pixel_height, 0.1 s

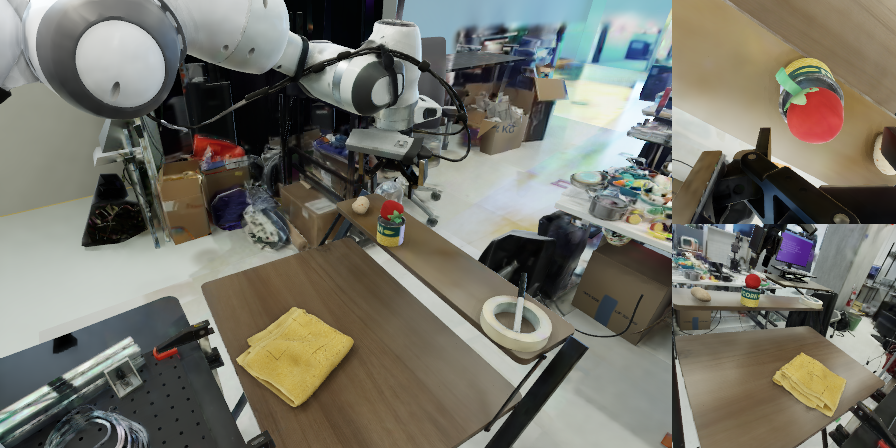R 124 389 775, 7 99 15, -90 -1 44, 81. Camera 649, 0 52 85, 100 0 0

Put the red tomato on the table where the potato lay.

R392201237500500500501
